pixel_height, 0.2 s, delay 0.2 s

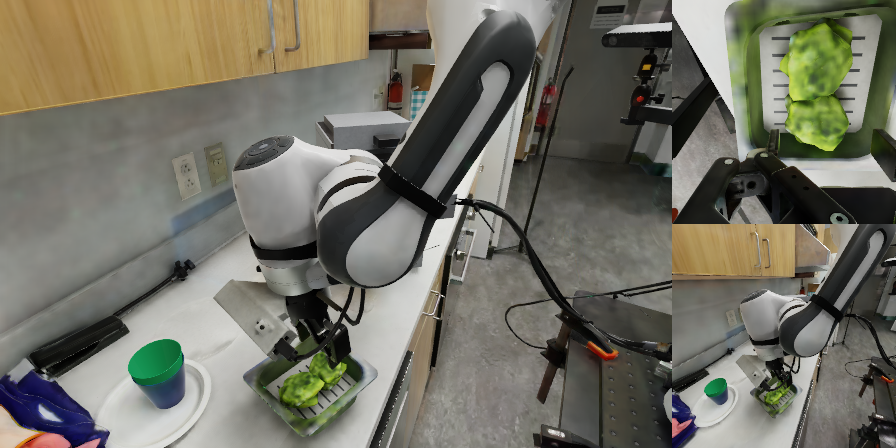R -38 440 401, 12 99 12, -67 -1 75, 72. Camera 545, -1 47 88, 100 3 0

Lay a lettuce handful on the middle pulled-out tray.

R322360078500500500499
